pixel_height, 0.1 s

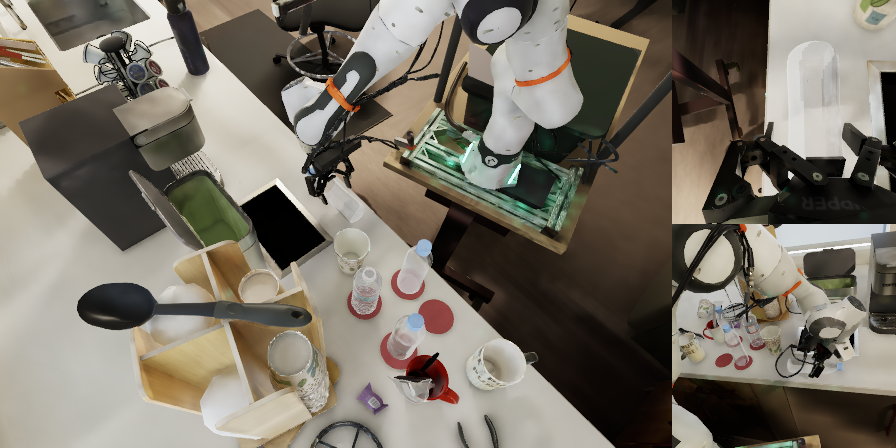R 5 899 646, 32 88 -35, -77 2 -63, 87. Camera 923, 0 85 52, 100 0 0

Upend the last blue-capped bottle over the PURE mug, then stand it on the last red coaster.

R337197021498501501501
